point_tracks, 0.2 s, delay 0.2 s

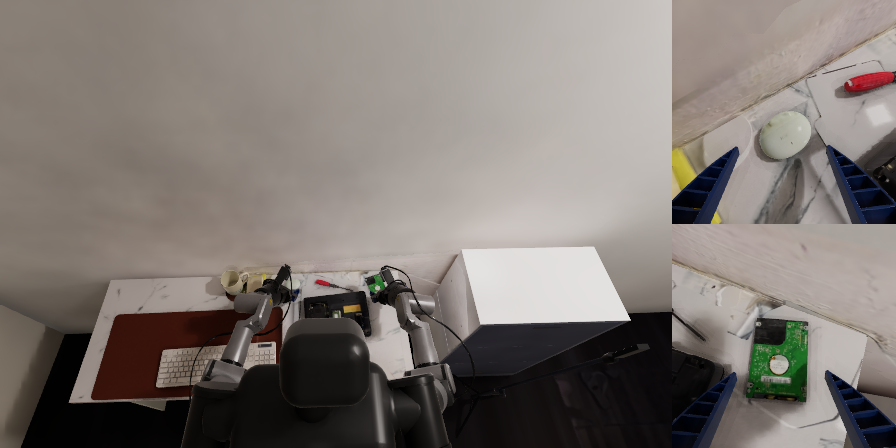R 191 270 1455, -26 -3 96, 90 -36 24, 87. L -202 262 1461, 29 -5 96, 88 39 -25, 85. Camera 1406, 1 -56 -83
0: (394.0, 295.4, 1.339)
1: (370.5, 294.0, 1.442)
2: (392.9, 283.7, 1.467)
10: (274.6, 293.5, 1.346)
11: (298.6, 292.2, 1.447)
12: (277.2, 281.1, 1.474)

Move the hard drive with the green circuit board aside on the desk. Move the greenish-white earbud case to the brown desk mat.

0: (389.1, 293.0, 1.378)
1: (366.6, 291.8, 1.481)
2: (388.4, 281.9, 1.506)
10: (279.6, 290.8, 1.384)
11: (302.6, 289.7, 1.486)
12: (282.0, 279.1, 1.512)
